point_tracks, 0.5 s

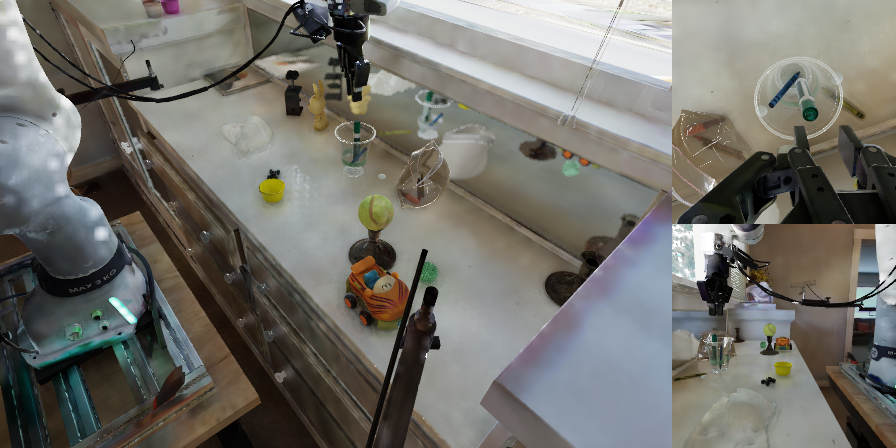R 39 -288 866, 6 71 70, -31 -66 69, 30. Camera 587, 0 -73 -69
0: (352.1, 35.3, 0.781)
1: (357.9, 97.4, 0.849)
2: (350.1, 87.8, 0.883)

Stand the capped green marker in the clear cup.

done
